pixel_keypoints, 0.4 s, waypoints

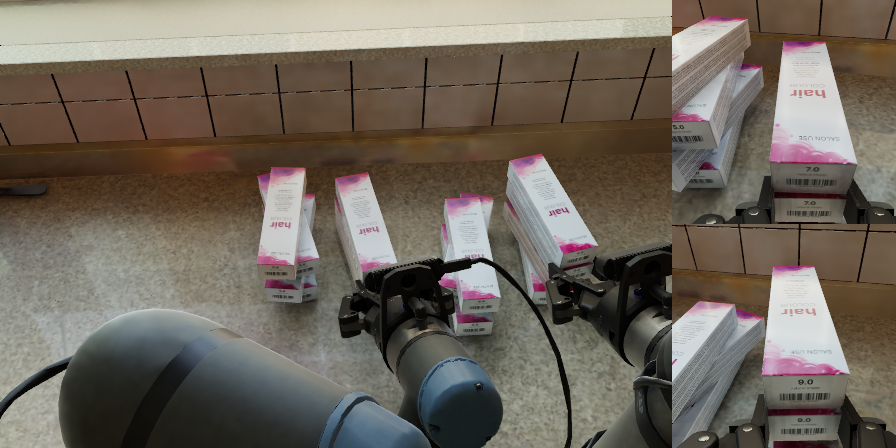R 291 55 1004, -21 -36 91, 97 -22 14, 45. L 55 78 1033, -19 -32 93, 97 -20 13, 46. Camera 897, -4 -65 -76

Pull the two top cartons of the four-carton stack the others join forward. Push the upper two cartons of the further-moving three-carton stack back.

R793639505717583504759565504 L571657508566588506523603507
